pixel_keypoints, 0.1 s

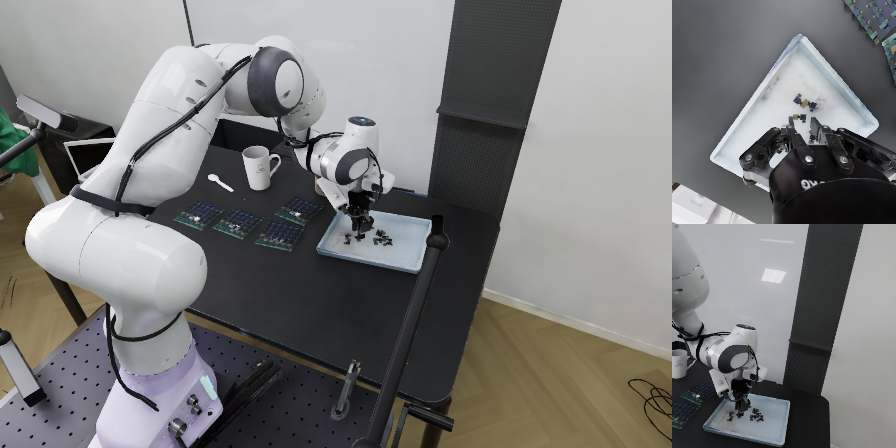R 65 21 1286, 1 78 63, -37 -58 73, 34. Camera 862, -1 -78 -63

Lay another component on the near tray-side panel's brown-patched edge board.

R524461502528522499519502504
